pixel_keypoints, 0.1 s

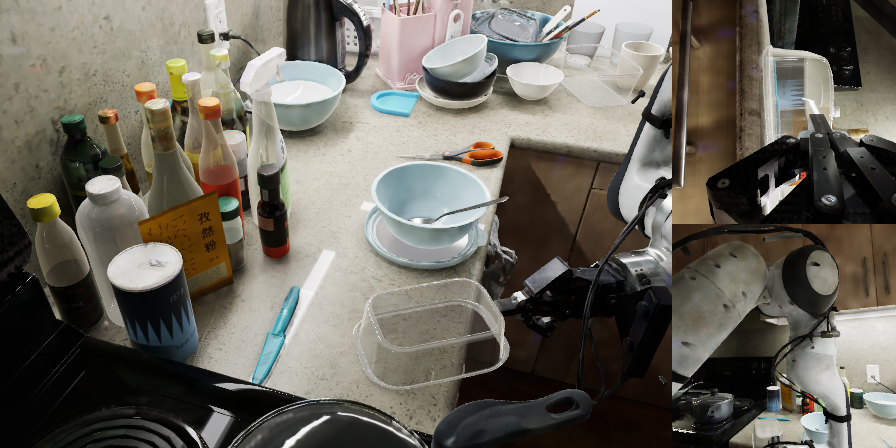R 221 111 757, -96 15 -22, 1 -82 -58, 0. Camera 593, 0 -79 -61

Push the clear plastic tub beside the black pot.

R719612494638643496639630498
